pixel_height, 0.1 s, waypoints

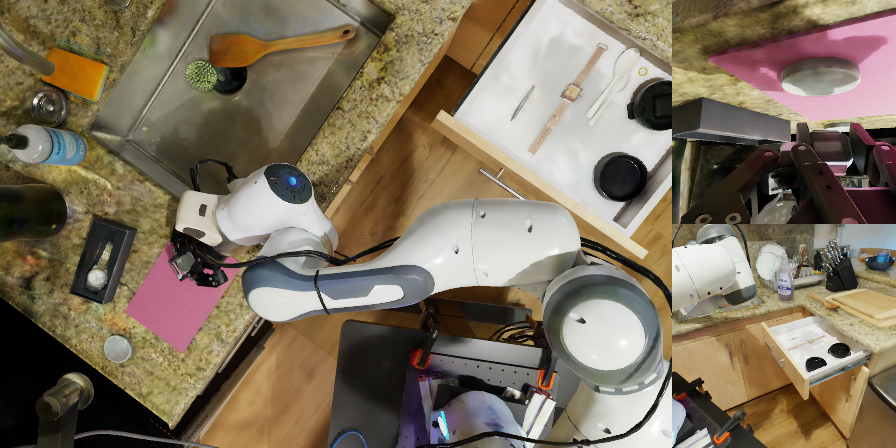R -371 796 -139, -71 54 -45, 53 -1 -85, 34. Camera 850, -10 99 -7, 99 10 0

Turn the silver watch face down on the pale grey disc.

R179265055499500502466
